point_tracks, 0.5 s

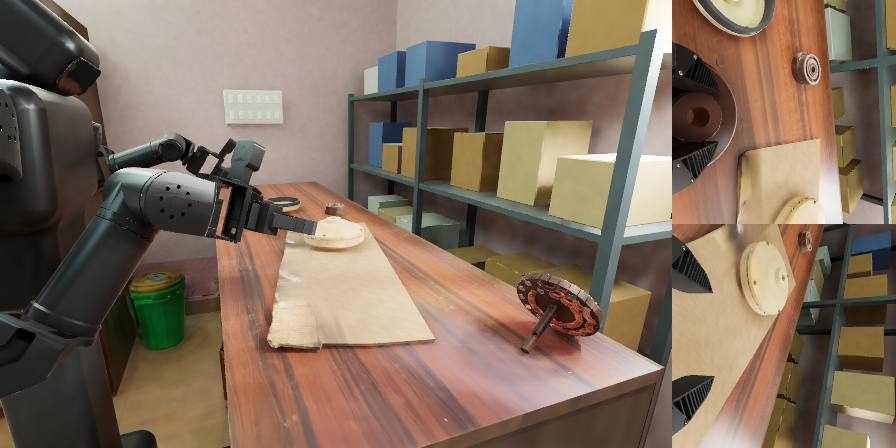R -72 4 754, 58 15 80, 79 15 -60, 75. L -283 -100 1303, 82 52 22, 9 26 -96, 47. Camera 352, -1 -96 -27
0: (258.0, 216.4, 0.658)
1: (285.3, 222.6, 0.782)
2: (318.7, 229.5, 0.726)
10: (227.7, 177.7, 1.276)
11: (256.3, 197.9, 1.271)
12: (258.4, 194.4, 1.335)

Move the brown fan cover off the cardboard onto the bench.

0: (273.9, 211.9, 0.720)
1: (292.6, 219.3, 0.846)
2: (326.0, 225.0, 0.795)
10: (220.6, 182.8, 1.321)
11: (249.0, 201.0, 1.338)
12: (249.8, 199.9, 1.359)
